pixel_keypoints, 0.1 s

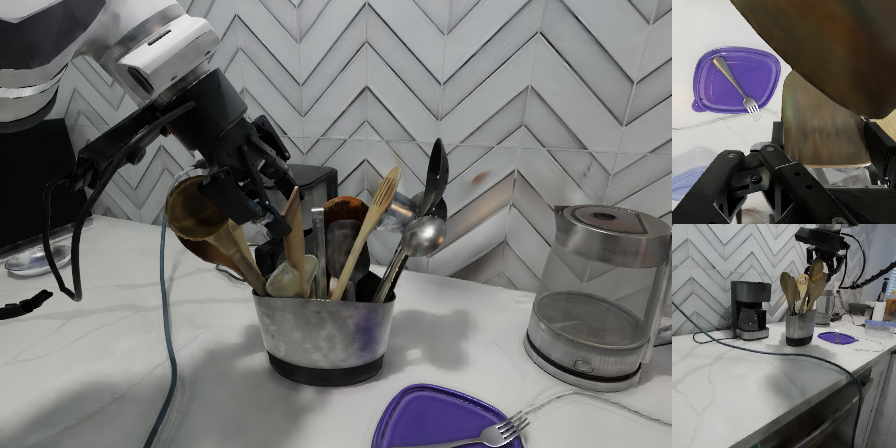R -55 -13 433, 54 72 44, 17 -61 78, 60. Camera 436, -2 -93 -38

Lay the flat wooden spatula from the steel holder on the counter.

R380345494446492533455462462
